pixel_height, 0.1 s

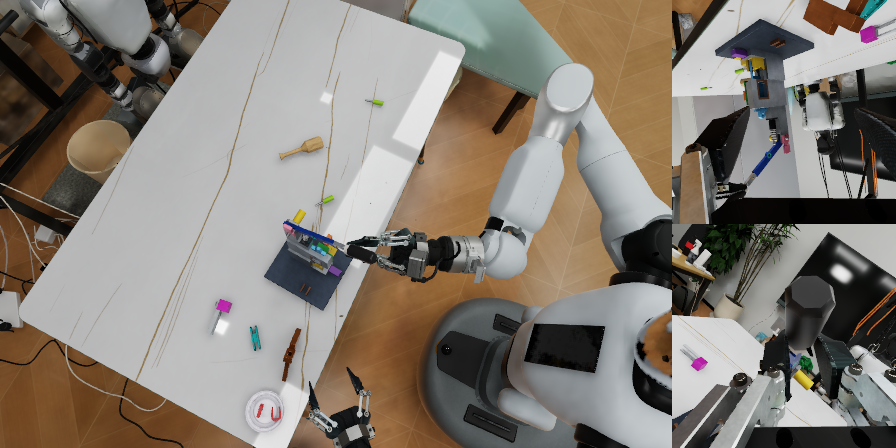R 30 793 209, -99 -11 1, 8 -62 78, 23. L -14 940 -26, -36 40 84, -93 -15 -33, 85. Camera 1100, 0 95 31, 100 0 0

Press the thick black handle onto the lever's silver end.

R350249302500500499477 L329377159500500500499
